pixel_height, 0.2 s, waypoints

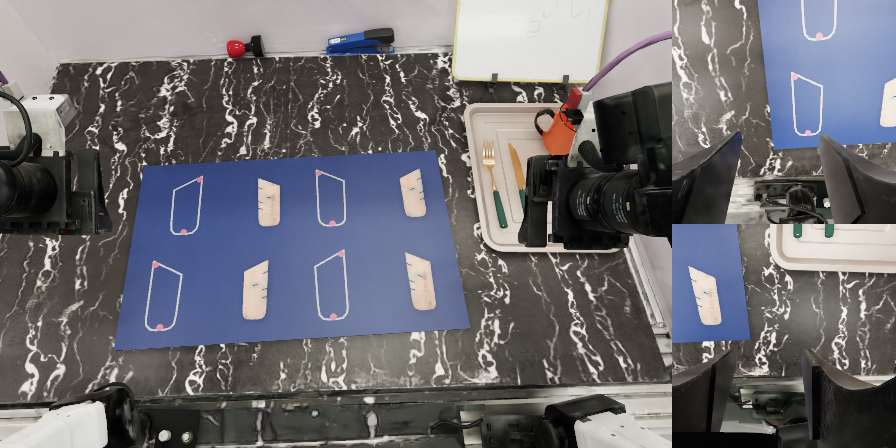R 264 491 232, 0 87 49, 100 0 0, 54. L -338 499 256, 1 88 48, 100 0 -1, 60. Camera 702, -1 90 44, 100 1 0

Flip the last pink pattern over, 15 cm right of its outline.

done
